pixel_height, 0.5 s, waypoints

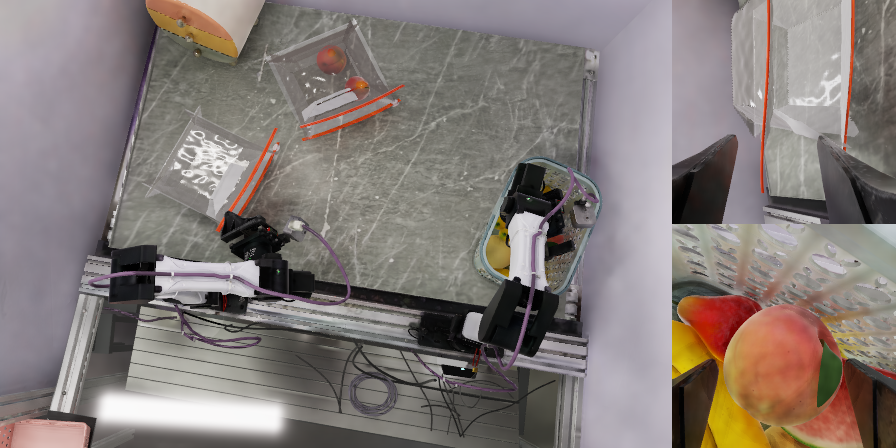R 482 1279 224, 75 65 -12, 4 -23 -97, 90. L -201 1205 246, -18 40 90, 50 82 -26, 59. Camera 1371, 0 98 20, 100 0 0

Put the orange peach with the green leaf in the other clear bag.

R547240087497502500499 L240221166500500500501
